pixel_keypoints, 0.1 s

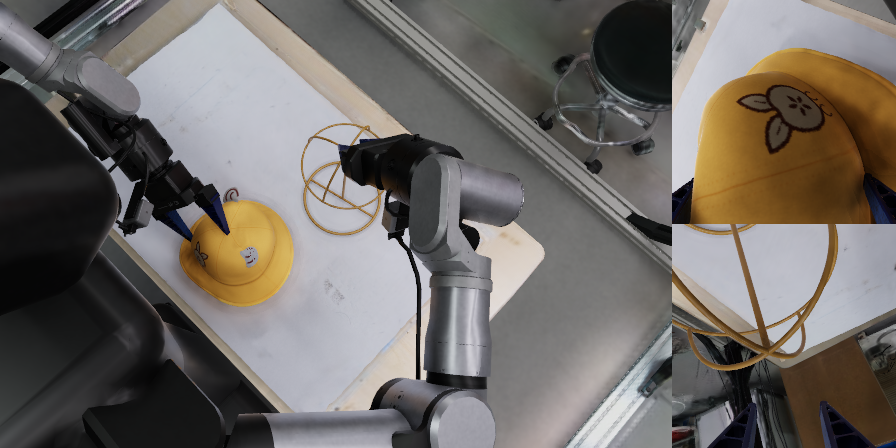R 26 -121 915, -41 -23 88, -90 26 -35, 37. L -233 20 1065, 48 78 40, -78 18 60, 92. Camera 1168, 1 -26 -96

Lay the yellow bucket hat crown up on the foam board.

R556402504537382505503396506 L338439512362523501387516524
